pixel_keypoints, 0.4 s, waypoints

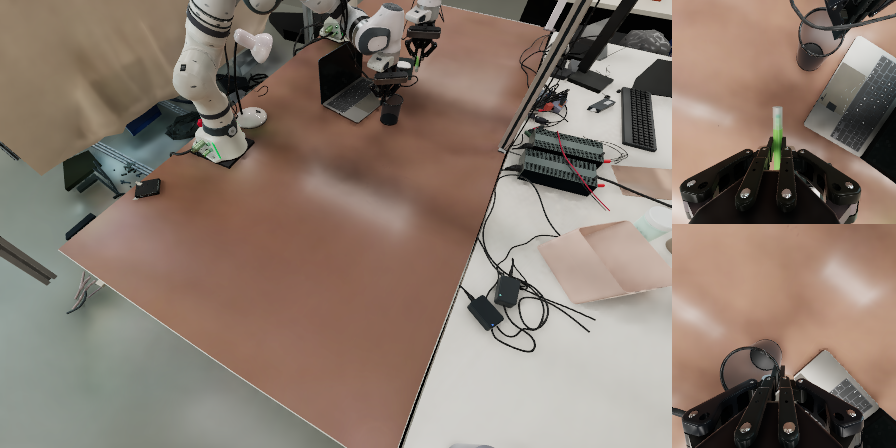R 195 -510 1291, 2 56 83, -99 11 -5, 7. L 352 -699 1343, 0 63 78, -98 -15 11, 14. Camera 878, -2 -56 -83

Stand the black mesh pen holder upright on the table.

R550277499552317500539319498 L587215500579260499582261501
